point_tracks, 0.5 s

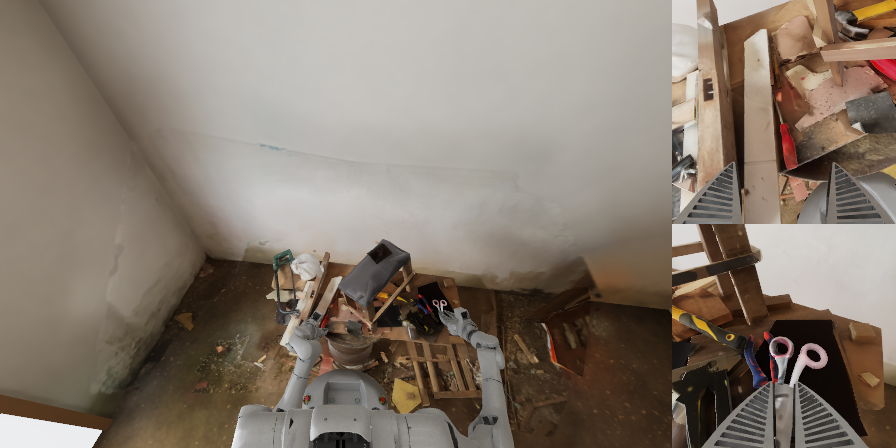R 554 464 1386, -16 -7 98, 96 -22 14, 19. L -89 513 1359, 17 20 96, 86 45 -25, 91. Camera 1460, -4 -68 -73
0: (456.8, 323.7, 1.267)
1: (439.3, 314.5, 1.383)
2: (446.1, 312.5, 1.388)
10: (312.4, 329.1, 1.243)
11: (327.8, 330.8, 1.345)
12: (309.4, 319.0, 1.373)

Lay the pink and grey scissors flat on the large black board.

0: (457.9, 318.8, 1.314)
1: (443.4, 309.6, 1.431)
2: (446.9, 309.1, 1.434)
10: (314.6, 327.0, 1.276)
11: (329.2, 327.9, 1.381)
12: (309.6, 319.1, 1.403)
